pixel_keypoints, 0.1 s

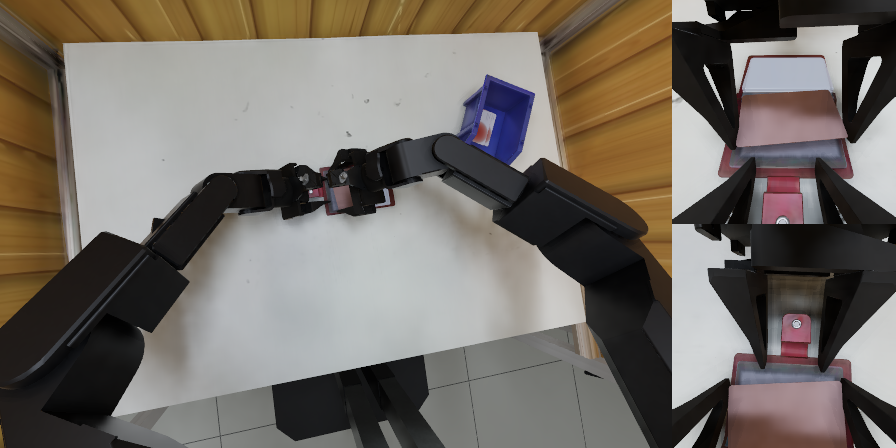R 4 -72 596, -67 18 72, -22 -98 4, 85. L -28 -71 605, 76 -10 64, 16 99 -3, 46. Camera 612, 14 -6 -99

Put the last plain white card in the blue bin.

R548423493507482494498416494 L437455505490478506484429508
